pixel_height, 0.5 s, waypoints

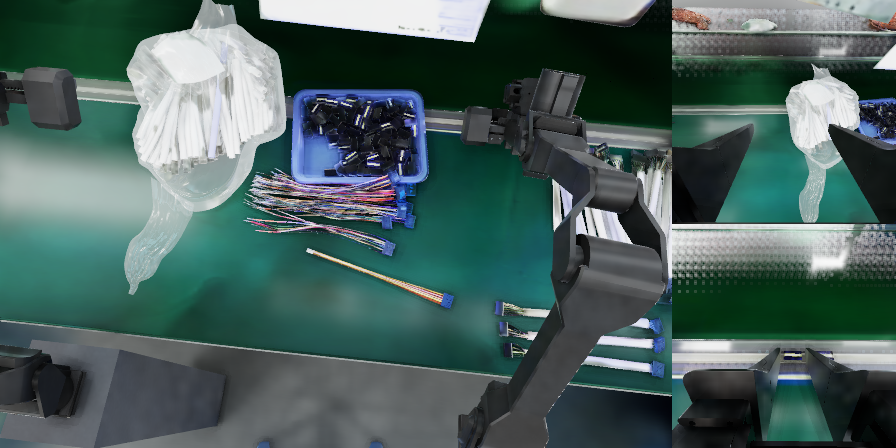R 311 722 474, 7 72 69, 99 0 -11, 29. L -369 468 365, 10 67 74, 99 -1 -12, 86. Camera 738, 0 93 36, 100 0 0

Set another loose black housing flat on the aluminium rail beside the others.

R514117046500500500499 L034082271500500500499
